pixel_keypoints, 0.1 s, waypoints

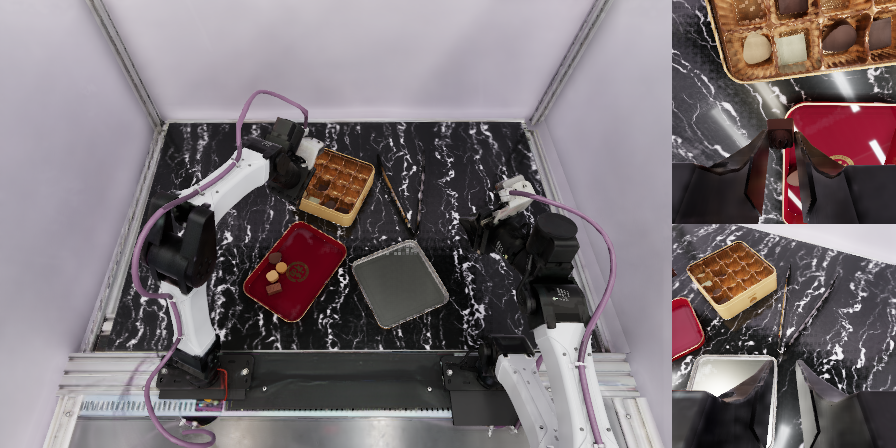R 264 -12 815, -41 -62 67, 91 -36 22, 22. L -104 -60 1010, 22 16 96, 86 44 -27, 22. Camera 938, 0 -52 -86

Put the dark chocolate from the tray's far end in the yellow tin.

R674552500622498499642484501 L447418520469442519458433517
